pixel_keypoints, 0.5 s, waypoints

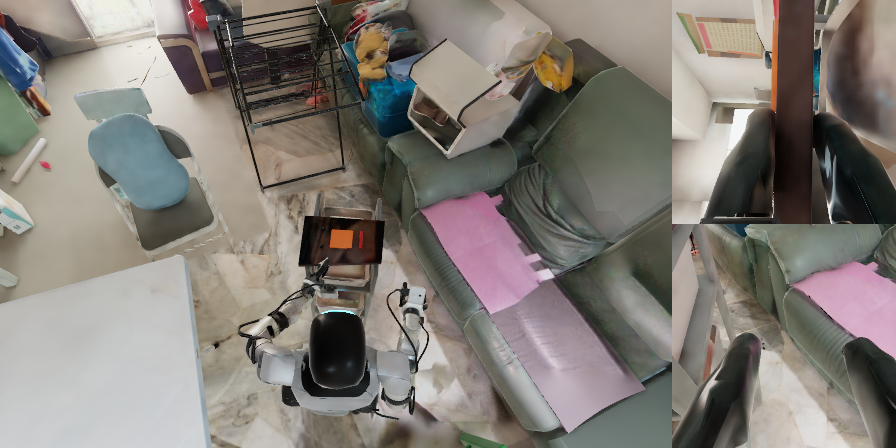R 256 213 1195, 22 -58 79, 97 21 -12, 44. L -34 133 1242, 53 -72 45, 0 54 84, 18. Camera 1941, 1 -53 -84

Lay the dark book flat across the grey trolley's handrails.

R575639500567592500589601499 L470602500490561494491558507
